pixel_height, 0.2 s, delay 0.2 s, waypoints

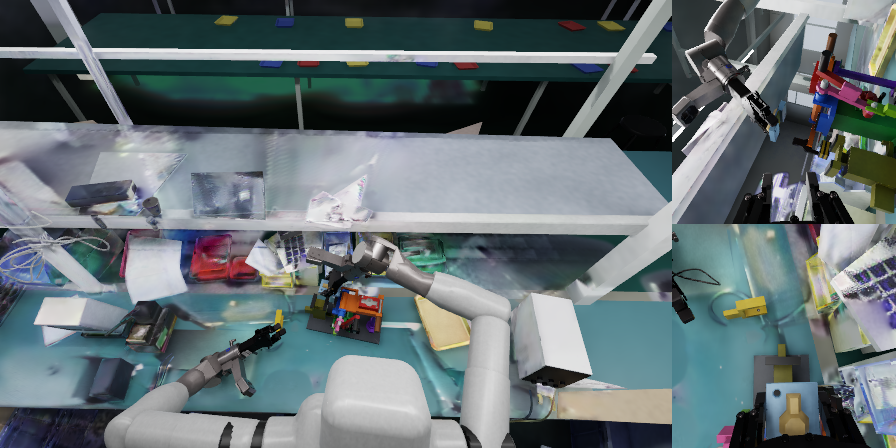R -26 942 503, -49 86 11, 21 -1 98, 48. L -177 1016 384, 87 -28 40, 34 94 -7, 31. Camera 1192, 1 77 63, 100 -1 0

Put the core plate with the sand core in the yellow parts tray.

R346281284500499499455 L279330175500500500501
